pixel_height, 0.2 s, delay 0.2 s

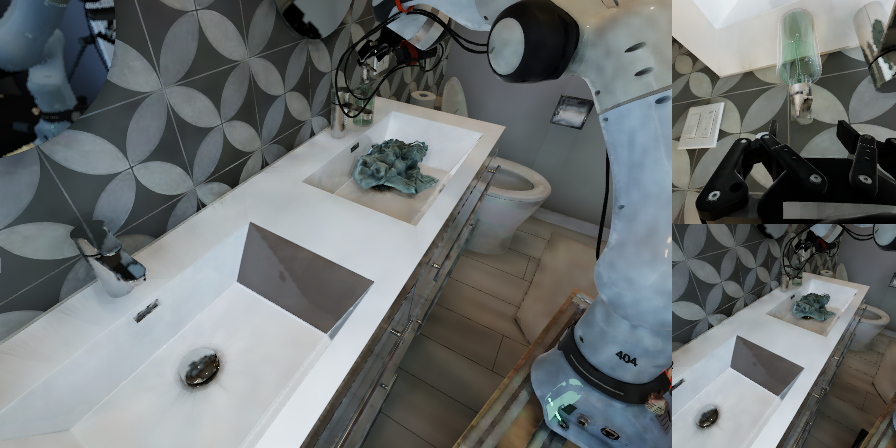R 101 316 1125, -45 70 55, -78 0 -63, 75. Camera 647, 0 65 76, 100 0 0

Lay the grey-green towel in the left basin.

R390061348484519508507
